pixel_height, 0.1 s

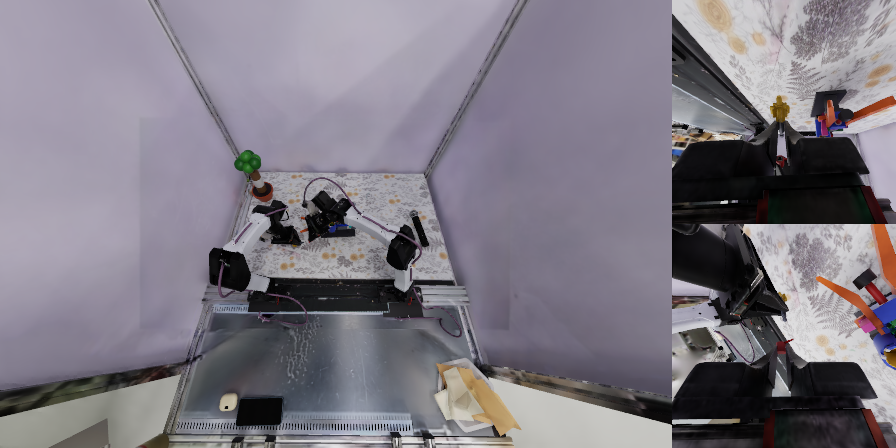R -109 785 383, -67 74 -6, 55 55 63, 15. L -181 846 386, 27 96 -7, 9 5 99, 9. Camera 972, 0 87 50, 100 0 0

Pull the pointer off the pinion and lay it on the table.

R316240170501496488485 L300239159502502489491
